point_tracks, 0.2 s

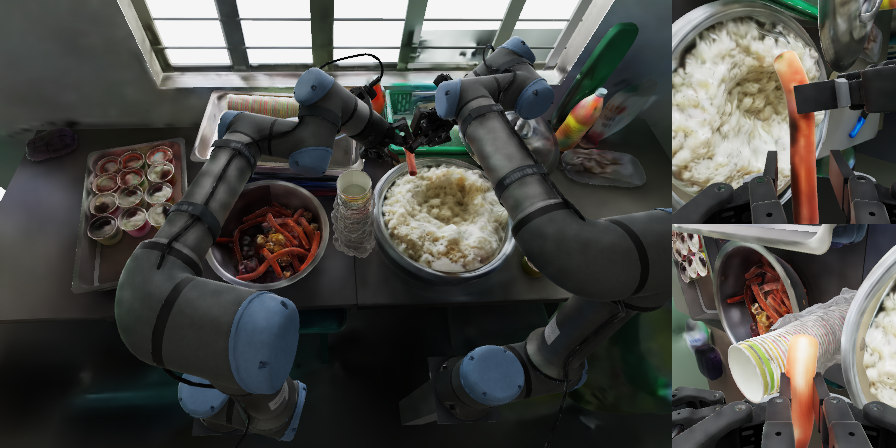R 189 -200 967, -68 56 48, 71 36 60, 16. L 163 -172 923, 69 28 67, 72 -43 -55, 37. Camera 1081, 1 -52 -86
0: (448.9, 112.8, 0.910)
1: (405.8, 142.0, 0.956)
2: (414.3, 149.0, 0.978)
10: (372.2, 131.5, 0.842)
11: (412.6, 147.0, 0.907)
12: (393.4, 159.7, 0.939)

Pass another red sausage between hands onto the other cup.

0: (465.6, 116.0, 0.899)
1: (423.9, 147.2, 0.956)
2: (428.9, 151.1, 0.967)
10: (362.5, 117.7, 0.822)
11: (407.8, 136.8, 0.877)
12: (383.6, 148.5, 0.923)
